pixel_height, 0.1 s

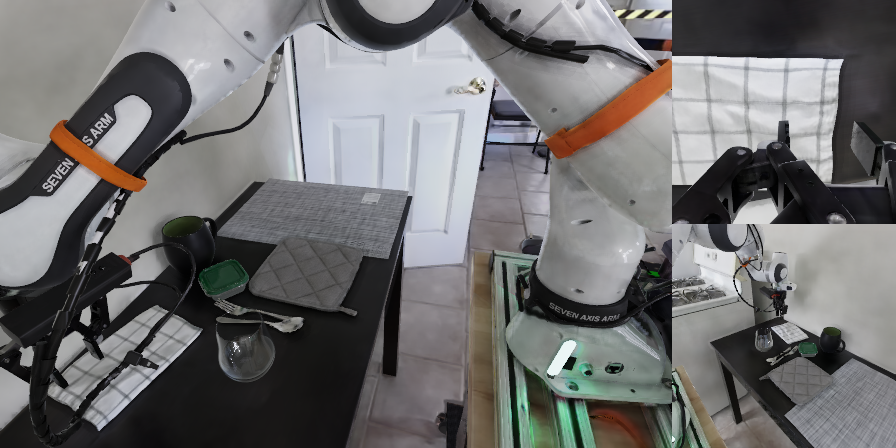R -396 460 365, 0 100 -2, -48 -1 -88, 47. Camera 546, -3 54 84, 100 5 0

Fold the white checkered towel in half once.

R069372075503502500499
